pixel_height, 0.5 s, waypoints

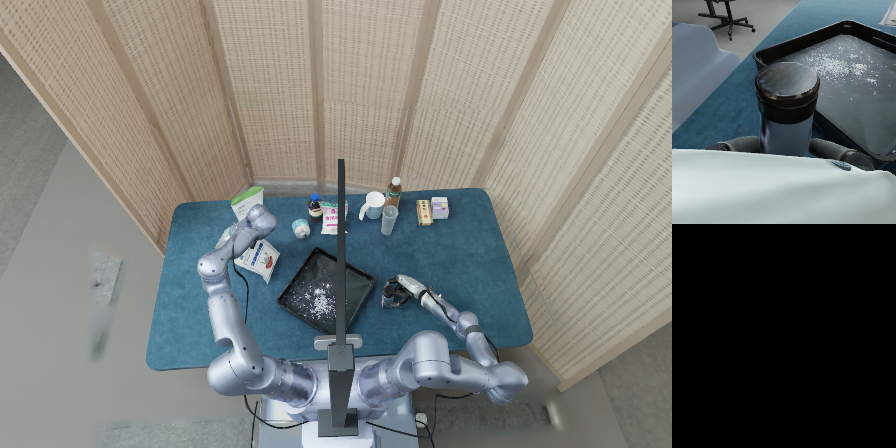R 189 1287 517, -81 46 -36, -39 3 92, 39, tips -18 96 110, -42 132 132, -35 75 73, -49 70 65, -64 71 56. L -321 1191 674, 47 86 20, -85 37 38, 0, tips 3 101 98, 31 115 139, 37 66 97, 46 70 74, 63 69 66. Camera 1351, 0 84 54, 100 0 0

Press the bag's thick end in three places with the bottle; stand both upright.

R388299057500500500461t500500501i500499500 L245248148502501504499t500500501i500500500
